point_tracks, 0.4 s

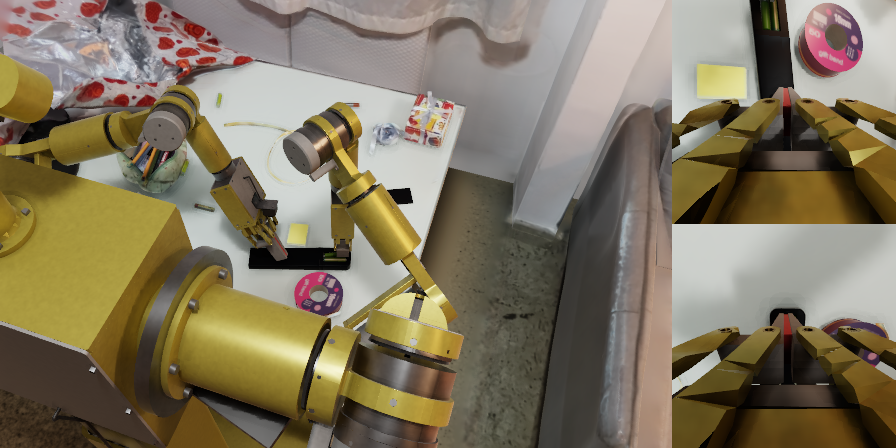R 13 50 1179, 1 57 82, -1 82 -57, 0. L -111 55 1183, 42 72 55, -13 65 -75, 0. Camera 1032, 0 -58 -82
0: (342.9, 213.6, 1.081)
1: (342.9, 245.6, 1.185)
2: (342.8, 254.3, 1.174)
10: (248.4, 206.8, 1.116)
11: (277.9, 255.8, 1.175)
12: (279.9, 248.7, 1.190)

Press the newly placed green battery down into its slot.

0: (342.1, 213.6, 1.082)
1: (342.1, 245.6, 1.186)
2: (342.1, 254.3, 1.175)
10: (248.3, 207.4, 1.117)
11: (277.2, 256.4, 1.177)
12: (279.2, 249.3, 1.191)
